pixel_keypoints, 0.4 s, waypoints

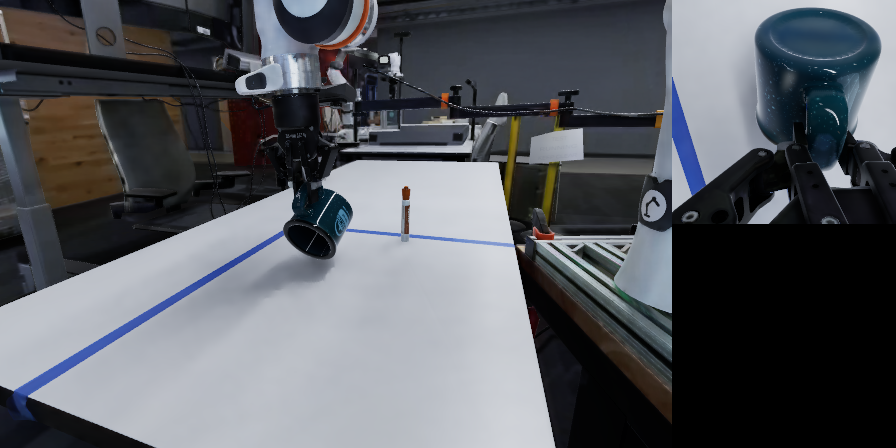R -52 -49 629, 9 95 31, 85 9 -51, 26. Camera 275, -3 -96 -29

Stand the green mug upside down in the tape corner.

R440372514456459556465460580
